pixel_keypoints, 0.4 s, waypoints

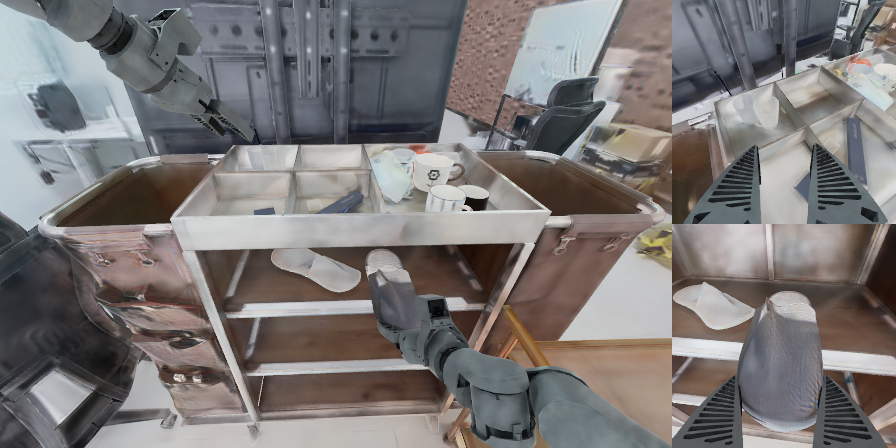R 162 239 665, -11 8 99, 99 -8 12, 105. L -219 -196 581, 29 22 93, 91 23 -34, 70. Base. Camera 745, 0 -83 -56

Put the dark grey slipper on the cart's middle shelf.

R601682379558656406595649398 L354309500416367498382360502 B500500500
